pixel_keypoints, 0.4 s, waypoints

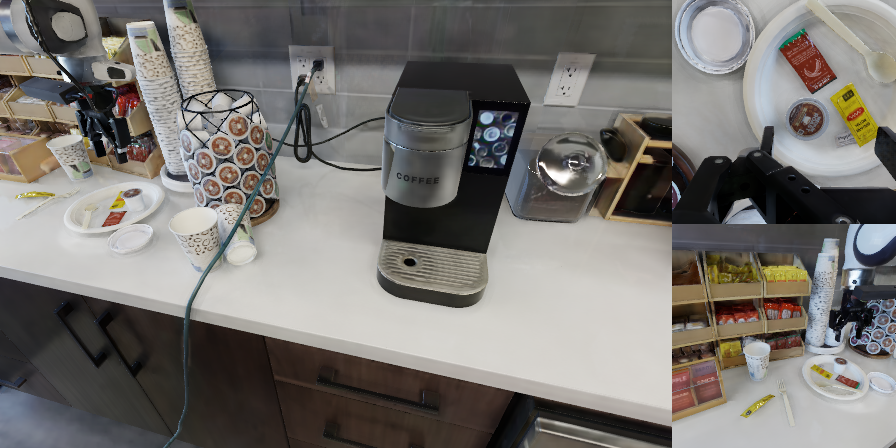R -514 -150 828, -4 87 49, -87 -27 40, 76. Camera 506, -3 -80 -60

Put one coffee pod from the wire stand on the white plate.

R259324488287413484259399489
